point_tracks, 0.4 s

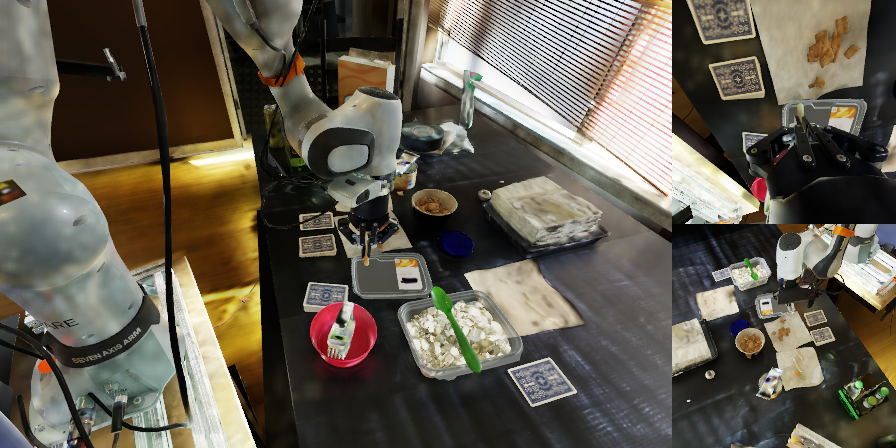R 67 60 734, -1 78 62, 100 1 0, 7. Camera 572, -2 -76 -65
0: (369.5, 207.0, 0.660)
1: (359.7, 250.6, 0.734)
2: (371.8, 250.8, 0.734)

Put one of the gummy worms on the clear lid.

0: (374.4, 227.8, 0.641)
1: (365.4, 269.2, 0.718)
2: (377.7, 269.0, 0.718)
